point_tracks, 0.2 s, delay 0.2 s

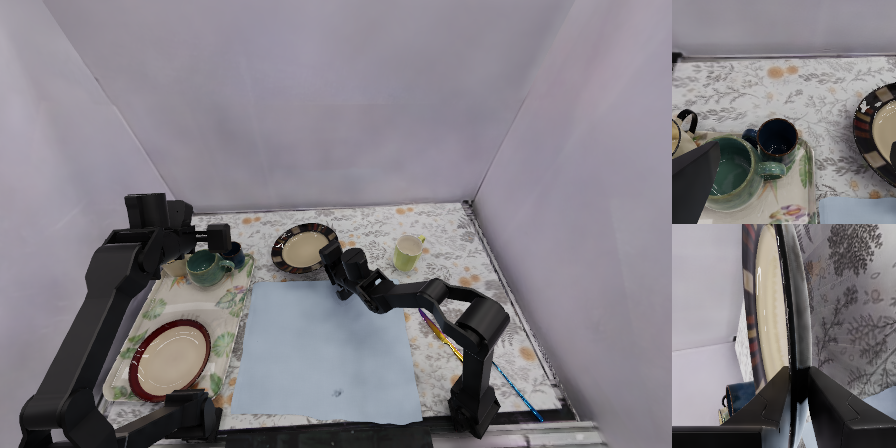R -35 120 831, -60 -22 77, 31 83 47, 5. L -323 22 654, 0 -16 99, 100 -2 0, 86. Camera 797, -2 -66 -75
0: (349.5, 278.0, 0.739)
1: (323.3, 260.2, 0.825)
2: (326.0, 266.4, 0.837)
10: (172.4, 244.7, 0.535)
11: (224.0, 232.7, 0.654)
12: (180.1, 233.7, 0.654)

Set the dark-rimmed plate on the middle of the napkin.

0: (358.5, 298.6, 0.671)
1: (326.3, 281.0, 0.755)
2: (329.0, 286.1, 0.764)
10: (172.5, 244.6, 0.535)
11: (224.1, 232.7, 0.654)
12: (180.2, 233.6, 0.654)
